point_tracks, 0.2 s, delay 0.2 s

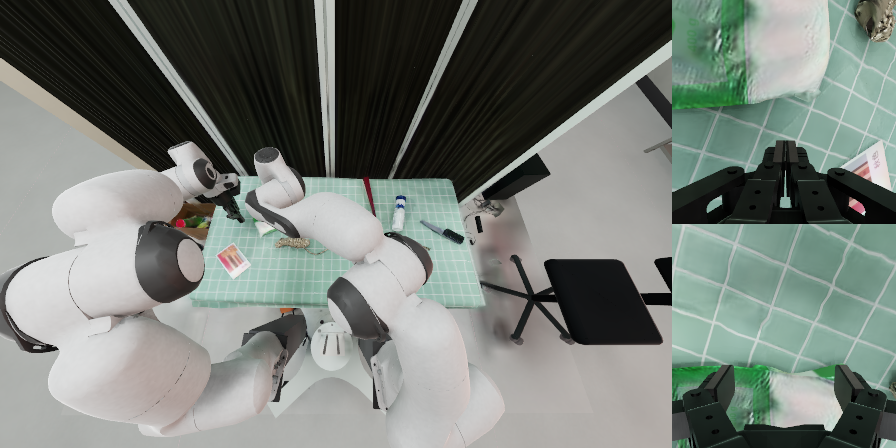R -232 -73 851, -11 38 92, 35 88 -32, 67. L -409 -23 828, 21 66 72, 33 65 -69, 1. Camera 860, 1 -35 -94
0: (278.7, 193.1, 0.740)
1: (280.6, 199.2, 0.865)
2: (285.9, 216.1, 0.837)
10: (222.7, 197.3, 0.741)
11: (240.3, 220.2, 0.820)
12: (240.4, 217.1, 0.835)

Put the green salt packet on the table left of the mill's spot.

0: (277.5, 192.7, 0.739)
1: (280.9, 198.6, 0.864)
2: (286.3, 215.4, 0.836)
10: (222.6, 197.7, 0.739)
11: (240.3, 220.5, 0.819)
12: (240.3, 217.5, 0.833)
